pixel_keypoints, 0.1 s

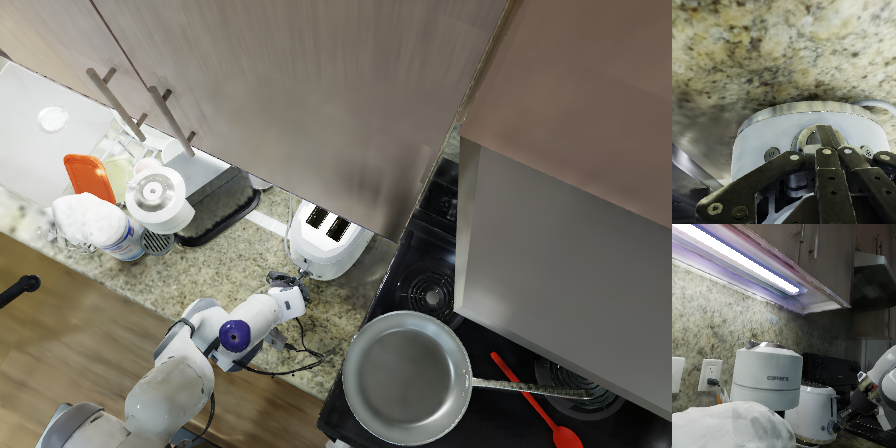R -96 144 1405, 32 -24 92, -83 -54 15, 0. Camera 1462, 0 -28 -96

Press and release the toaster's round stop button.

R447601504467579504463575504
